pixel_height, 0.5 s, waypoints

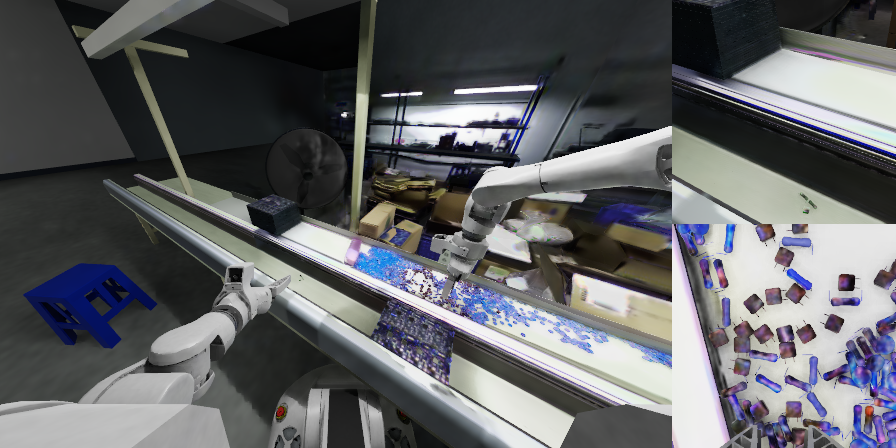R 393 543 449, 0 100 0, 72 0 69, 22. L -212 453 428, 0 46 89, 100 0 0, 119. Base. Camera 709, 0 51 86, 100 0 0

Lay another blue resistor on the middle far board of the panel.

R462288165501512501502 L269278256500500500500 B500500500
